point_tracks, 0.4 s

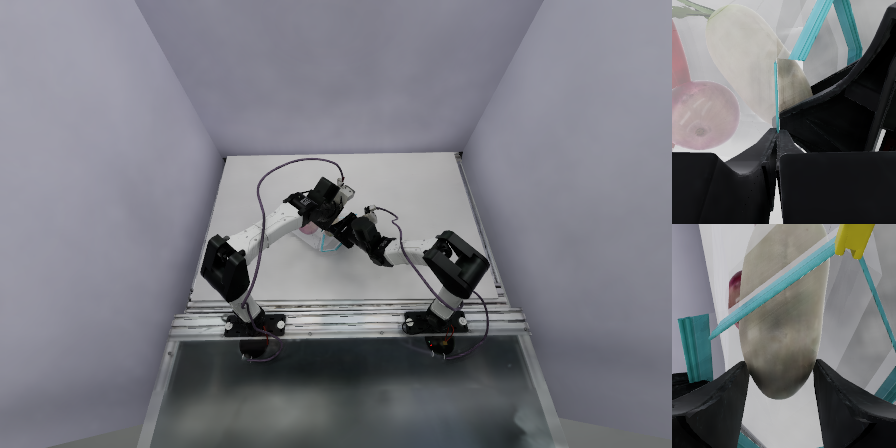R -9 25 973, -53 -38 76, 53 55 64, 46. L -27 -3 929, 31 5 95, 76 59 -28, 1. Camera 951, -2 -50 -87
0: (352.4, 245.0, 0.882)
1: (328.8, 226.0, 0.952)
2: (338.3, 235.5, 0.994)
10: (315.2, 221.3, 0.815)
11: (330.6, 225.0, 0.926)
12: (326.0, 221.4, 0.932)

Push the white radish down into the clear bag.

0: (352.7, 245.9, 0.887)
1: (330.4, 227.9, 0.962)
2: (338.5, 235.9, 0.997)
10: (314.8, 221.5, 0.815)
11: (330.0, 225.4, 0.926)
12: (325.7, 222.1, 0.932)
